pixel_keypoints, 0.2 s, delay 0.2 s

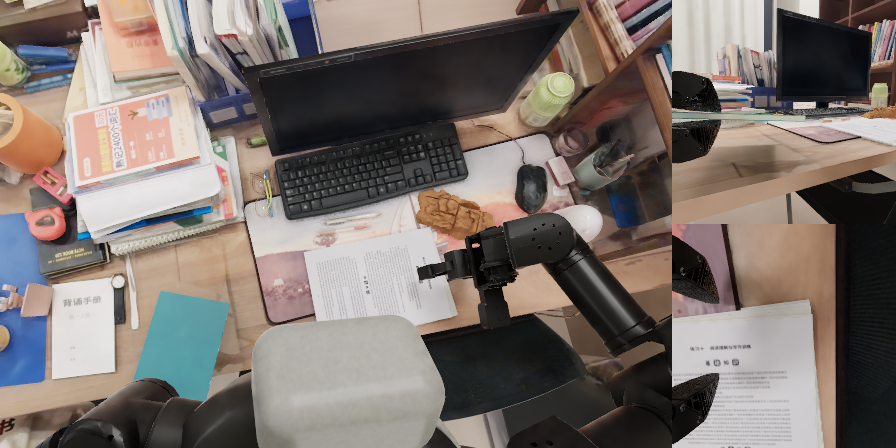R 229 111 1085, -23 24 94, -96 9 -26, 70. L -354 334 987, 40 -86 33, -5 34 94, 6. Camera 1118, 0 -21 -98

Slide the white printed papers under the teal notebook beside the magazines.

R624563518617572517579579516 L275832478309743479306742485
